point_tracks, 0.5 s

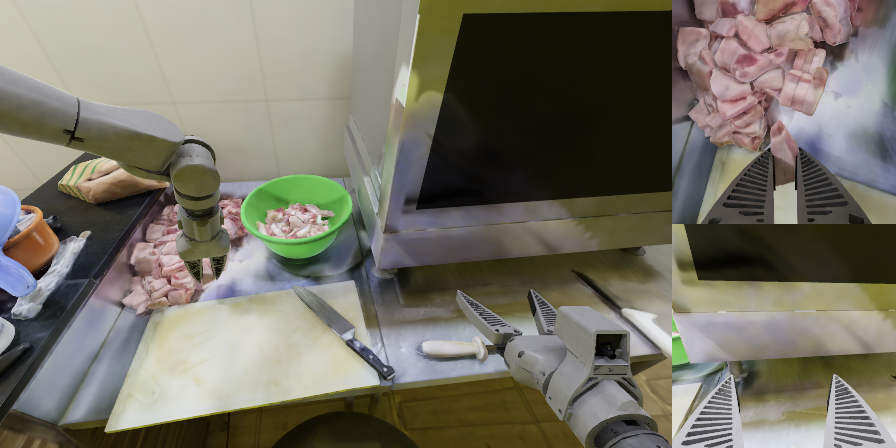R 294 134 497, 2 -34 94, 100 -1 -3, 119. L -321 129 679, -26 68 69, 89 -11 44, 28. Base. Camera 625, 0 -75 -66
0: (541.4, 347.4, 0.384)
1: (457.8, 297.4, 0.499)
2: (534.8, 296.9, 0.495)
10: (204.4, 245.6, 0.597)
11: (218.4, 273.6, 0.690)
12: (197.4, 277.3, 0.669)
base: (0.000, 0.000, 0.000)

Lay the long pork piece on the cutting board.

0: (541.3, 347.5, 0.384)
1: (457.8, 297.4, 0.499)
2: (534.8, 296.9, 0.495)
10: (203.6, 245.9, 0.596)
11: (211.7, 275.0, 0.683)
12: (202.9, 276.6, 0.674)
base: (0.000, 0.000, 0.001)
